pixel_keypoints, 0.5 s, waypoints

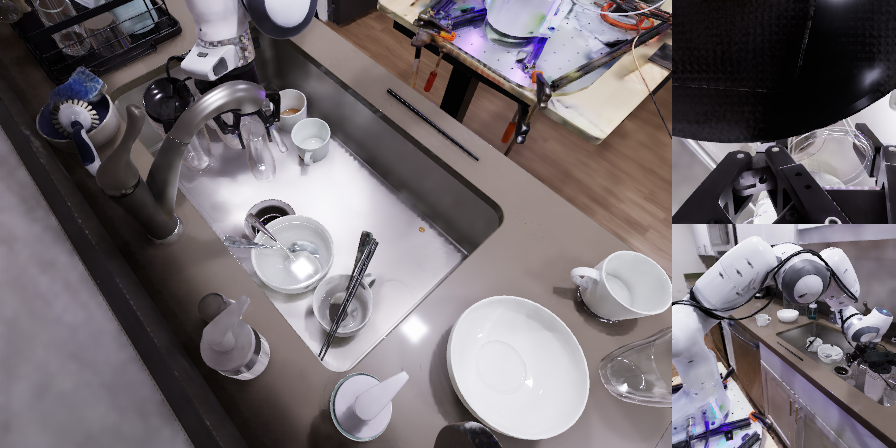R -168 -176 764, 9 67 73, 95 -27 13, 53. Camera 536, 0 -46 -89

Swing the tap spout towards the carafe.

R402282480396375480442357485
